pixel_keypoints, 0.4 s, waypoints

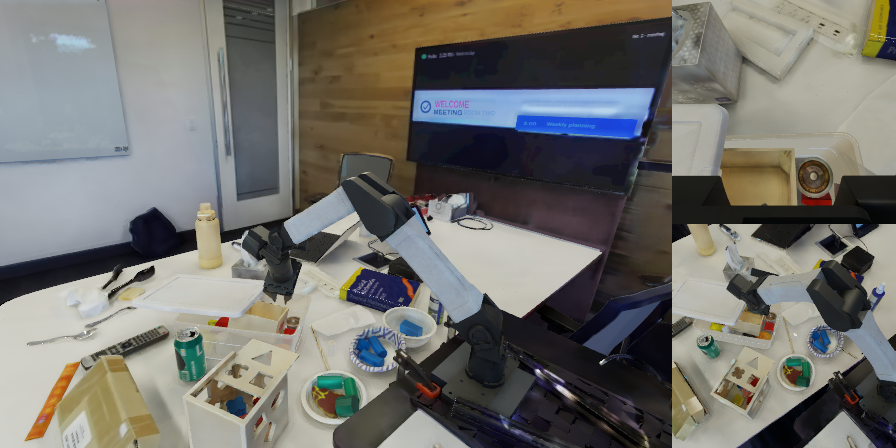R -153 210 938, -3 51 86, 97 21 -9, 28. Camera 649, 3 -94 -33

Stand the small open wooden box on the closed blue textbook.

R444599510440619508458625507
